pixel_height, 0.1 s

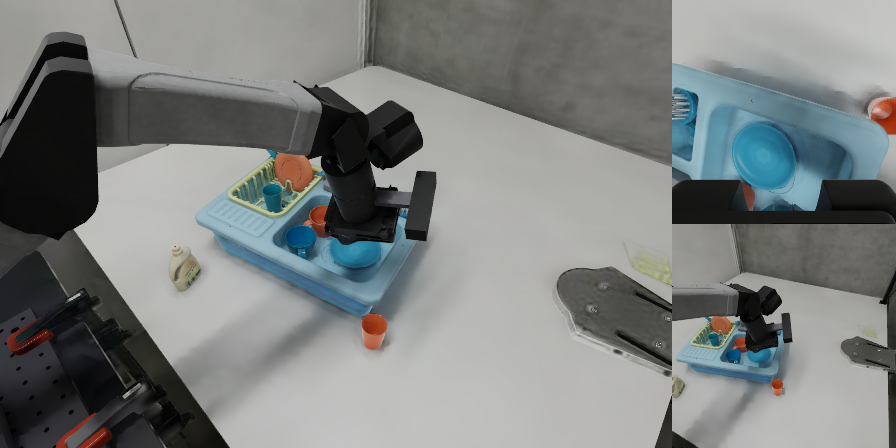R 15 427 432, 24 94 24, -27 30 -92, 16. Camera 568, 0 68 73, 100 0 0

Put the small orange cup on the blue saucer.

R353242165501486489506
